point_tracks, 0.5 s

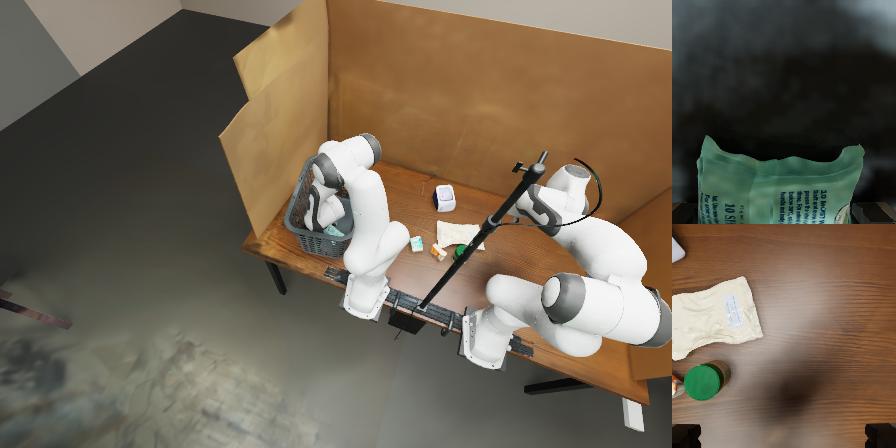R 729 -2 1139, 3 55 83, 93 28 -22, 78. L -38 24 1483, 12 64 76, 74 -57 37, 69. Camera 1300, 0 -54 -84
0: (547.1, 204.1, 1.039)
1: (515.6, 219.8, 1.149)
2: (543.4, 227.1, 1.128)
10: (324.7, 212.5, 1.392)
11: (335.0, 223.8, 1.499)
12: (321.4, 234.2, 1.466)

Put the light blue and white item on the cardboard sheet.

10: (323.6, 200.3, 1.322)
11: (334.3, 213.5, 1.427)
12: (320.8, 223.7, 1.396)
